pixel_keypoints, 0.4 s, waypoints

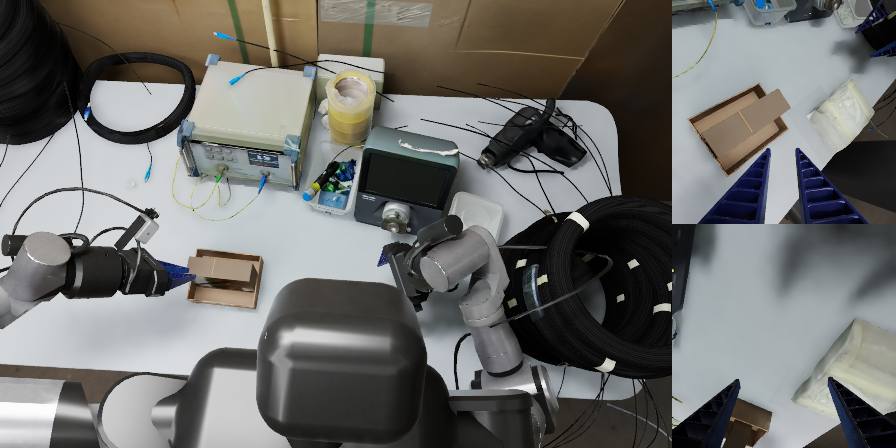R 110 126 1132, -28 23 93, 31 94 -13, 80. L -288 95 1035, 66 3 75, 67 42 -61, 25. Camera 1224, 0 -36 -93

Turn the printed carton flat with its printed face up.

R574576500545557500559619500 L303566506366588506349556518
